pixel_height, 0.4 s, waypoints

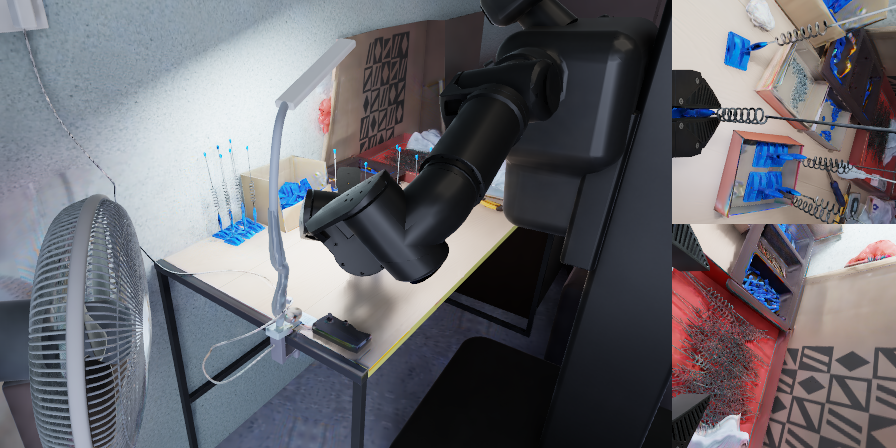R 354 476 1518, -79 58 20, 24 1 97, 108. L 70 582 1015, 20 64 74, 98 -5 -21, 8. Camera 626, 0 47 88, 100 -1 0

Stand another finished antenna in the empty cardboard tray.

L368219096500492500492
